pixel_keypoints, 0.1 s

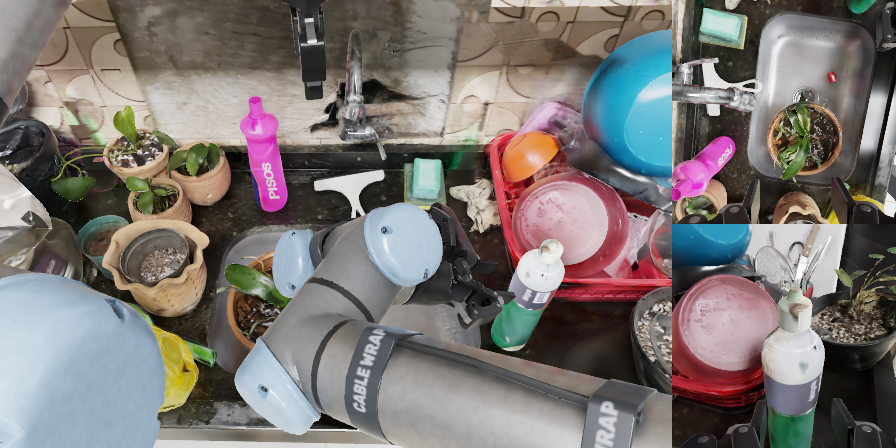R 221 80 723, 86 12 50, 26 74 -62, 50. L -31 -183 661, 3 62 78, 13 77 -62, 56. Camera 948, -3 -63 -78

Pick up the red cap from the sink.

R585592553636590553655648550 L469147500479313498473256502
